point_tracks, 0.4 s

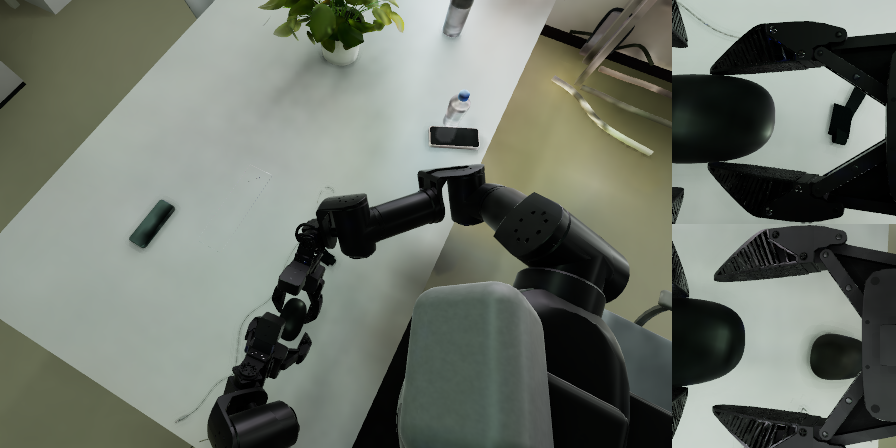R -109 232 899, -27 83 49, -92 -37 13, 63. L -119 253 896, 23 -23 95, 92 37 -13, 92. Camera 1023, 0 -34 -94
0: (303.2, 280.1, 0.841)
1: (307.7, 322.6, 0.894)
2: (277.9, 309.3, 0.905)
10: (269.6, 351.3, 0.783)
11: (309.2, 333.5, 0.889)
12: (269.0, 315.2, 0.904)

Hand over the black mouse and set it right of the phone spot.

0: (313.1, 269.3, 0.851)
1: (312.4, 311.1, 0.903)
2: (289.5, 300.2, 0.912)
10: (269.1, 352.0, 0.781)
11: (308.8, 334.2, 0.887)
12: (268.7, 315.9, 0.902)
